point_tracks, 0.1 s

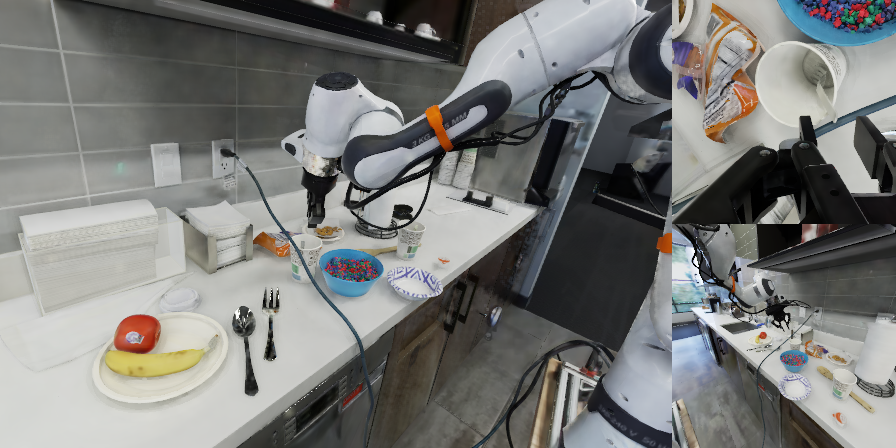R -57 -13 820, -17 65 74, 12 76 -64, 31. Camera 535, 11 -91 -40
0: (318.8, 181.1, 0.731)
1: (311.4, 210.5, 0.836)
2: (312.9, 226.6, 0.804)

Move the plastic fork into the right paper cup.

0: (308.7, 197.5, 0.748)
1: (305.0, 223.3, 0.855)
2: (304.5, 239.6, 0.824)
